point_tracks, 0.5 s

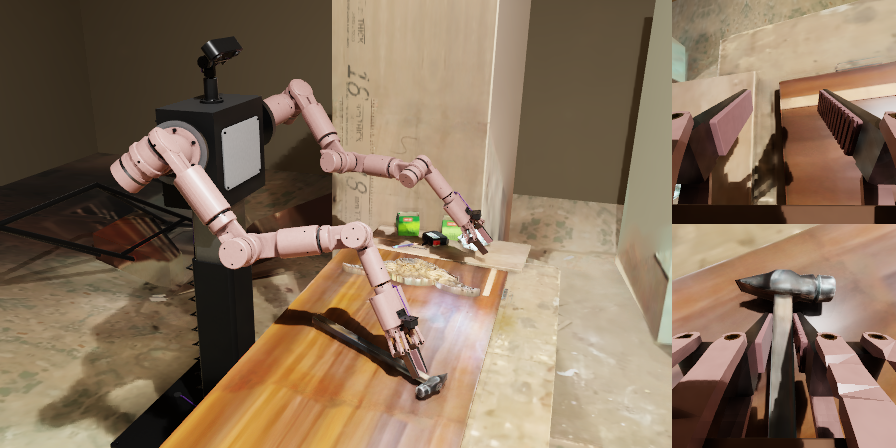R 184 327 1511, 39 91 -11, -71 22 -67, 19. L 469 68 2094, 62 76 16, -40 49 -77, 58. Camera 888, 0 -94 -34
0: (396.5, 319.7, 1.524)
1: (423.1, 366.4, 1.524)
2: (412.3, 372.6, 1.498)
10: (463.6, 216.3, 2.074)
11: (483.6, 252.4, 2.063)
12: (489.4, 239.5, 2.124)

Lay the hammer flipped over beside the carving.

0: (396.8, 312.8, 1.519)
1: (421.6, 360.8, 1.511)
2: (416.0, 364.0, 1.498)
10: (463.1, 217.1, 2.077)
11: (482.9, 253.5, 2.066)
12: (488.9, 240.1, 2.128)
